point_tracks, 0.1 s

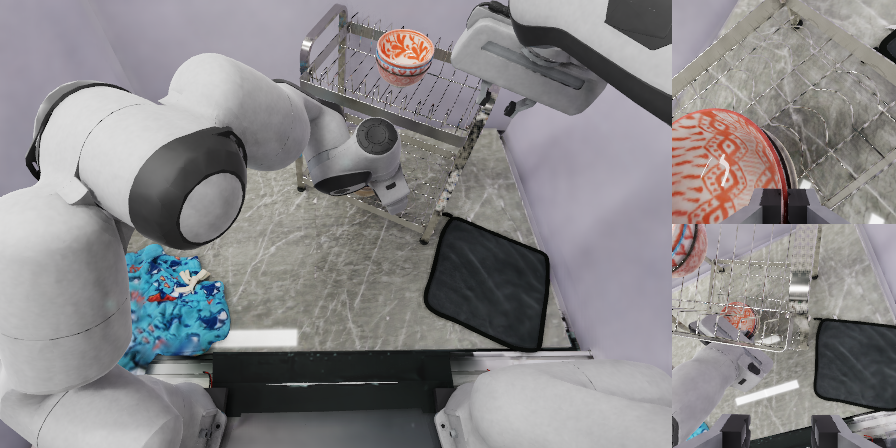R 251 -186 559, -19 45 87, 93 38 1, 33. L 106 -108 888, 13 15 98, 43 88 -19, 3. Camera 856, 2 -51 -86
0: (553.9, 32.5, 0.454)
1: (482.3, 96.8, 0.558)
2: (514.1, 110.0, 0.559)
10: (378.3, 165.1, 0.771)
11: (381.3, 184.1, 0.886)
12: (377.0, 175.9, 0.890)

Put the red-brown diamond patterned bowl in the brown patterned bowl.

0: (554.5, 30.5, 0.453)
1: (482.8, 95.4, 0.557)
2: (514.3, 108.5, 0.558)
10: (378.3, 165.2, 0.771)
11: (381.0, 183.5, 0.886)
12: (377.3, 176.5, 0.890)
